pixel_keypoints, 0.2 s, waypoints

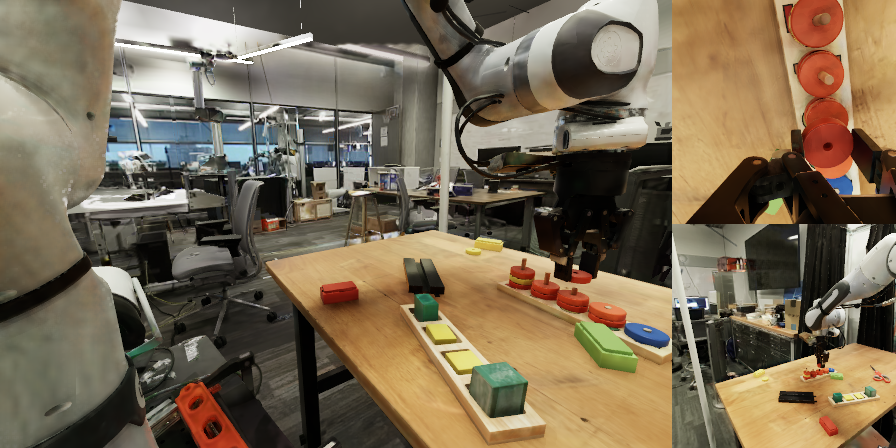R 351 69 404, 2 98 20, 99 -5 15, 36. Camera 237, -3 -98 -21

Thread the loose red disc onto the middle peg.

R754462511734582522746580510
